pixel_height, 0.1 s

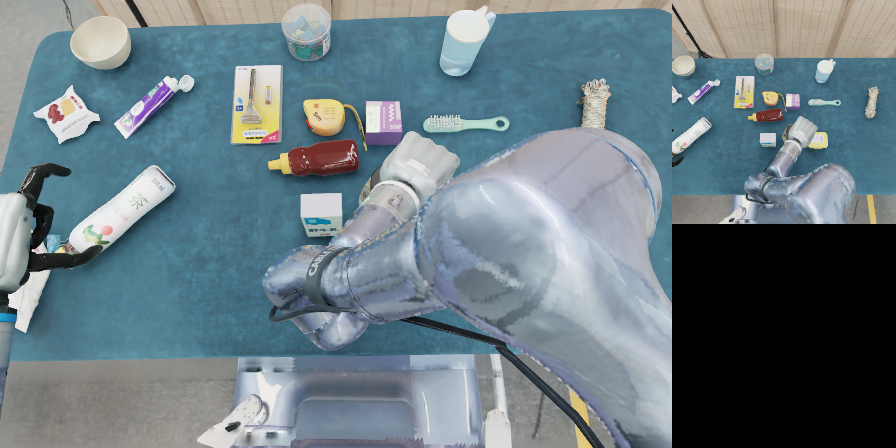R 63 562 258, -44 87 22, 47 1 89, 61, tips -29 89 118, -44 140 131, -41 81 83, -51 85 62, -65 76 51. L -352 487 191, 39 73 56, -26 -50 83, 91, tips -17 71 137, -11 152 144, 11 77 95, 23 85 78, 40 86 69. Camera 715, -3 94 33, 100 4 0

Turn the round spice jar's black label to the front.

R389203120501512500472t500500500i500500500 L076213227500500500505t500501500i500499500
